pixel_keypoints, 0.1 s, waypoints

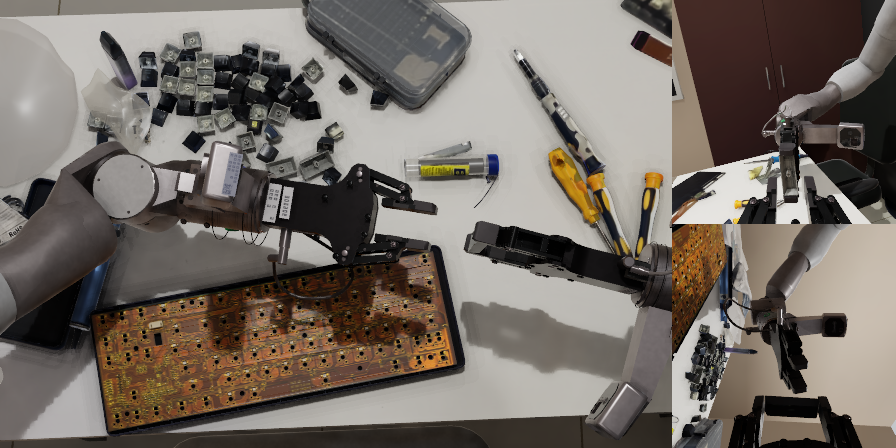R 130 14 946, -97 -25 4, 0 -17 -99, 51. L 72 2 936, 96 15 -23, -19 97 -13, 25. Camera 1084, 0 -26 -97

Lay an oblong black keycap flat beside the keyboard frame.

R798579479659558495659525510 L406433498527535515545415517
